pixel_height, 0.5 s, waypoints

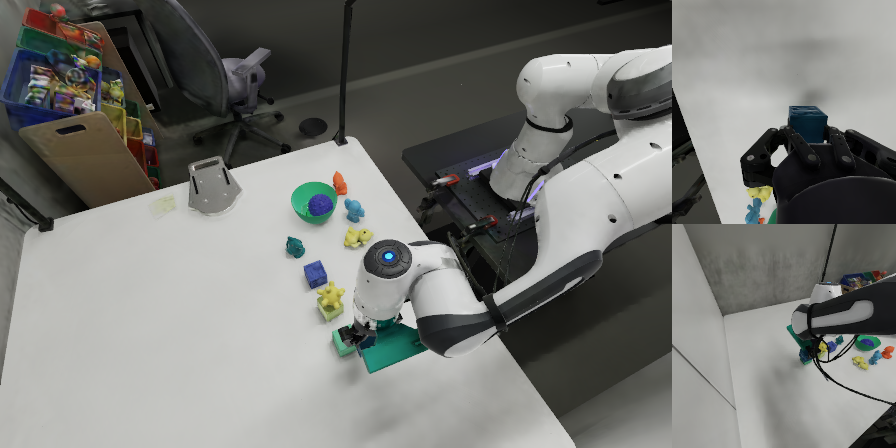R 71 761 227, -1 100 -5, -94 -3 -35, 49. Camera 894, 0 81 59, 100 0 0

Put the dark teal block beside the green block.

R363380046507493499459
